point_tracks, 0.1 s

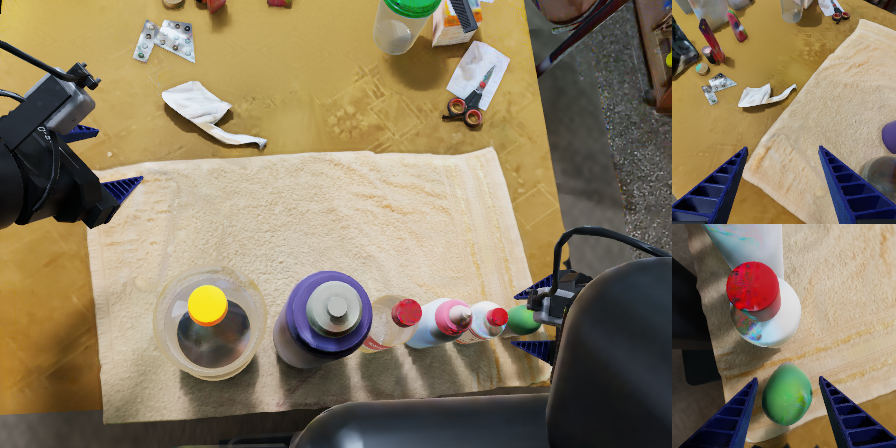R 261 137 846, -61 14 78, 15 -95 29, 64. L -245 -75 651, 39 -27 88, 70 71 -9, 73. Camera 860, 16 -27 -95
0: (599.1, 318.2, 0.753)
1: (517.0, 349.4, 0.834)
2: (520.4, 291.1, 0.858)
10: (20.0, 178.4, 0.546)
11: (141.8, 185.8, 0.647)
12: (86.2, 126.8, 0.655)

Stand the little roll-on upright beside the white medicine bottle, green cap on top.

0: (599.3, 318.2, 0.753)
1: (517.0, 352.3, 0.833)
2: (520.6, 288.4, 0.859)
10: (20.0, 178.5, 0.546)
11: (141.8, 185.9, 0.647)
12: (86.1, 126.8, 0.656)
